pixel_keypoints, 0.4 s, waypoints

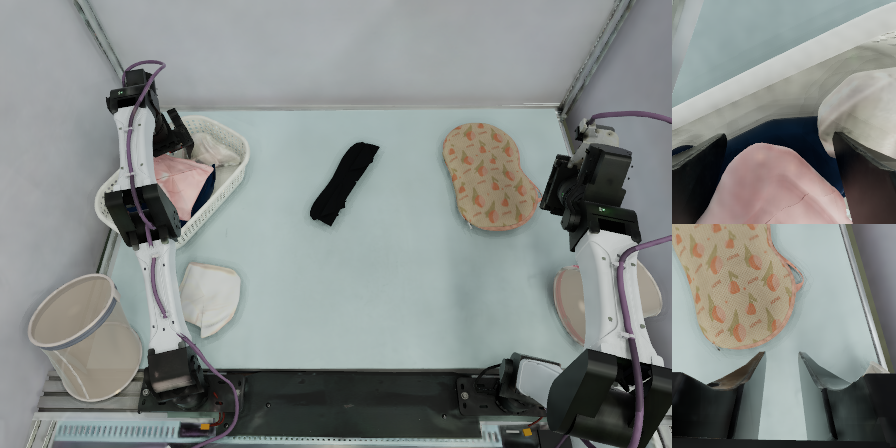R 419 -56 887, 22 -37 90, 97 21 -15, 28. L -410 -156 1147, -16 22 96, 85 -46 25, 87. Camera 963, -2 -51 -86

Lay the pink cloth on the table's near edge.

R734489500708453500731460501 L324380496355394498311423496
